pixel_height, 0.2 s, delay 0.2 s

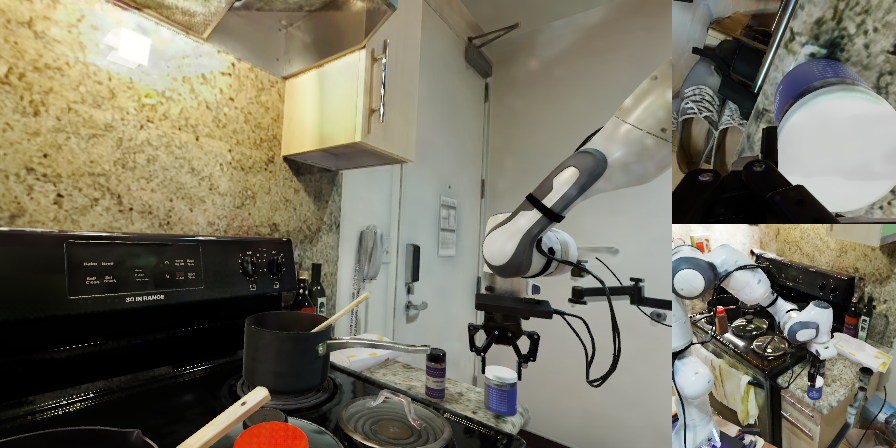R 373 281 752, 0 100 0, -94 0 34, 65. Camera 360, 0 -3 100, 100 -5 0

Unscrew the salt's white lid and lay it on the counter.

R501375077500421500460
